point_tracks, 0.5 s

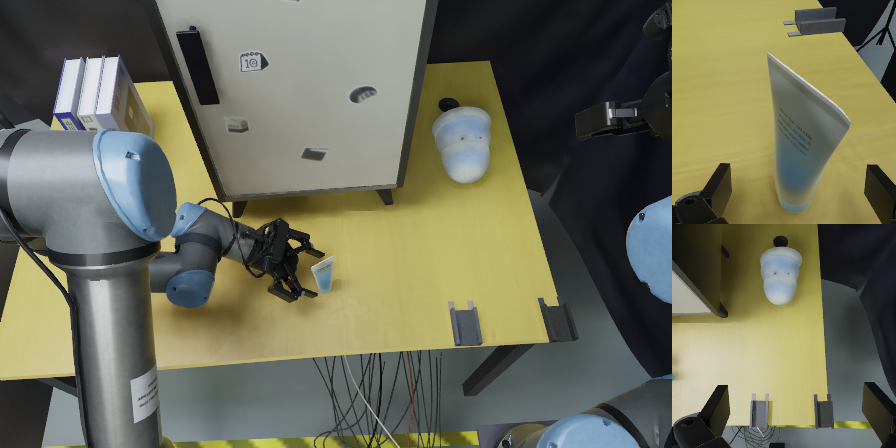R 352 -117 660, -3 3 100, 100 -6 3, 88. L -35 111 1117, 82 38 44, -15 87 -48, 88. Camera 1088, -1 -48 -87
0: (680.8, 106.1, 0.540)
1: (573.5, 133.3, 0.659)
2: (657.2, 128.3, 0.662)
10: (270.6, 256.0, 1.064)
11: (315.3, 299.5, 1.091)
12: (323.5, 253.4, 1.143)

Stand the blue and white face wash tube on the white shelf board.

10: (275.5, 257.9, 1.070)
11: (321.4, 292.2, 1.106)
12: (326.4, 263.5, 1.138)
